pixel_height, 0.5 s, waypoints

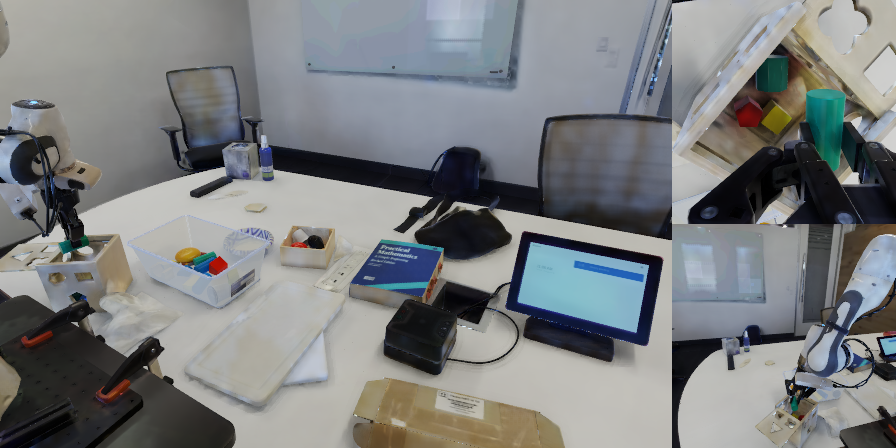R -651 477 890, -18 97 16, -69 -24 68, 27. Camera 642, -1 45 89, 100 3 0

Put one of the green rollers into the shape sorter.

R083261099502500500473
